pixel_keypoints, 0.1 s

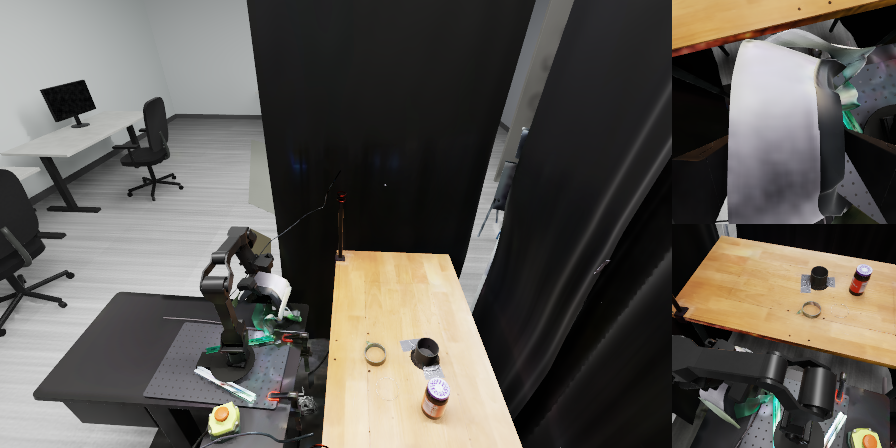R -277 239 1231, 39 82 42, -29 54 -79, 78. Camera 1076, 0 -83 -56

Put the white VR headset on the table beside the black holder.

R414552494432580482426596508
